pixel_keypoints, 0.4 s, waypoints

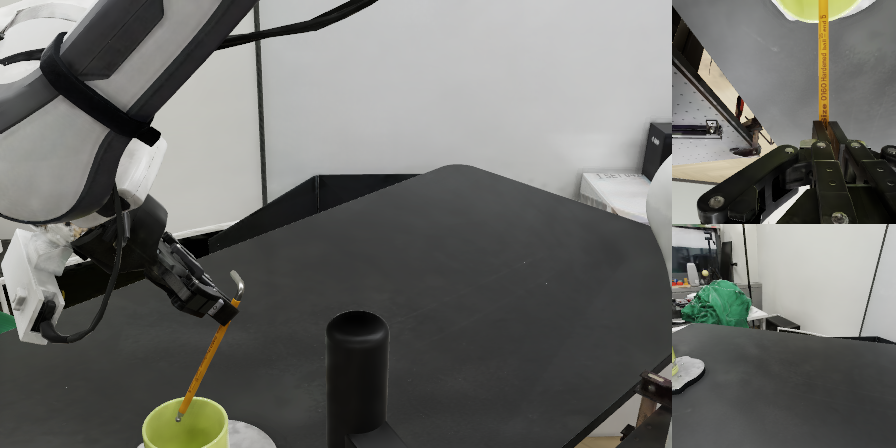R -109 82 718, 55 59 59, -46 -39 80, 7. Camera 625, 0 -90 -43

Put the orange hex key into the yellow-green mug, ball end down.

R296614535386716534380700526
